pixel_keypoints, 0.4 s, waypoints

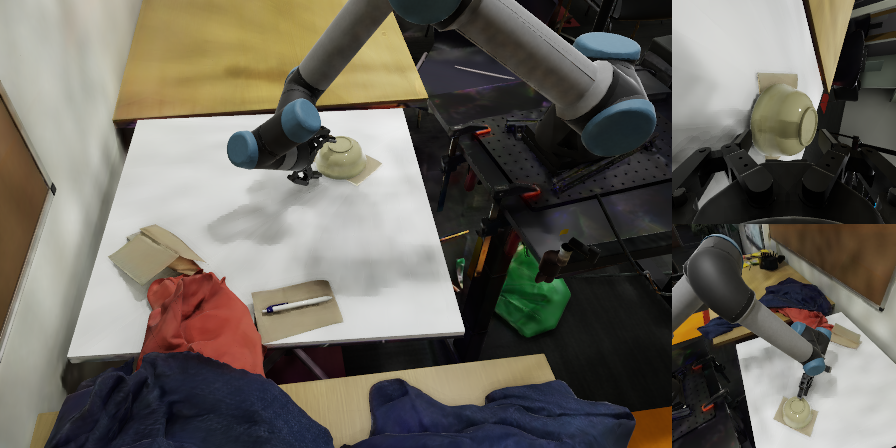R -26 -164 1341, 57 -5 82, 39 -86 -32, 85. Camera 912, 0 -69 -72

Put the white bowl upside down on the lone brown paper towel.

R452392479476428481493365479
